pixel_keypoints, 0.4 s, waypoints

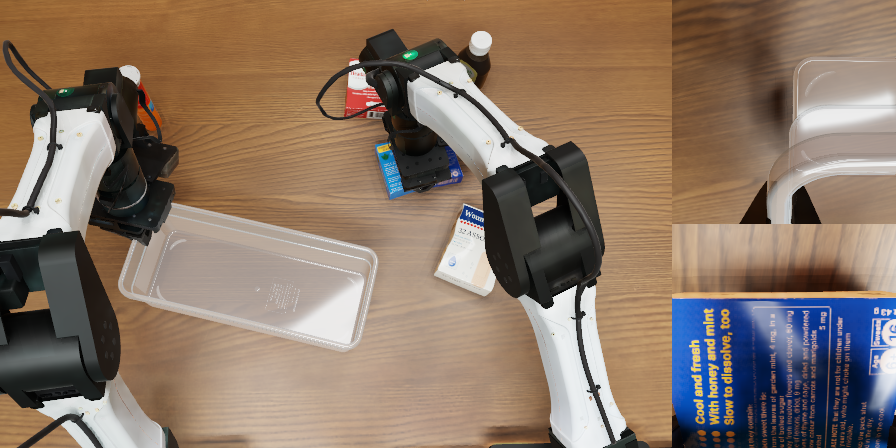R 119 -88 989, 14 31 94, 24 91 -34, 73. L -256 13 881, -3 50 87, 97 22 -9, 9. Camera 923, 0 -33 -94

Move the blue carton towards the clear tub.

R576359500570373499587452501 L285439500314517500300512500
